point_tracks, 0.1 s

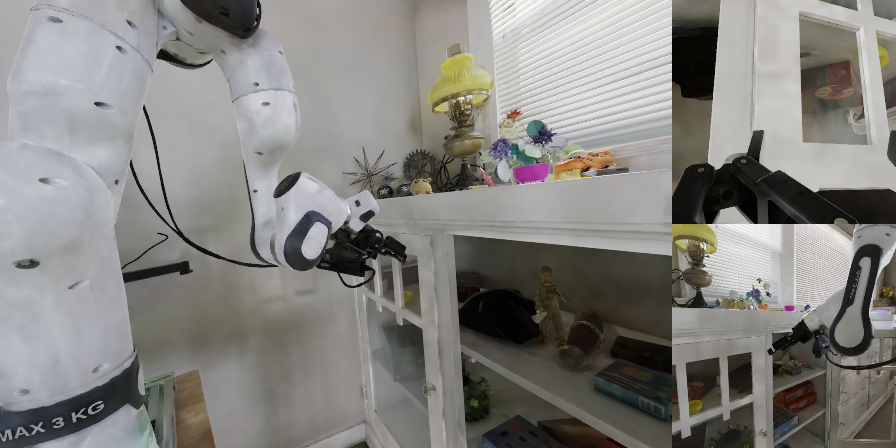R 139 88 695, 67 48 57, -65 1 76, 89. Camera -7, -9 -99 -7
0: (361.1, 237.4, 0.627)
1: (408.1, 260.4, 0.654)
2: (374.0, 256.7, 0.737)

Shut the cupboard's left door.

0: (356.0, 236.0, 0.624)
1: (403.3, 259.4, 0.651)
2: (369.5, 255.8, 0.733)
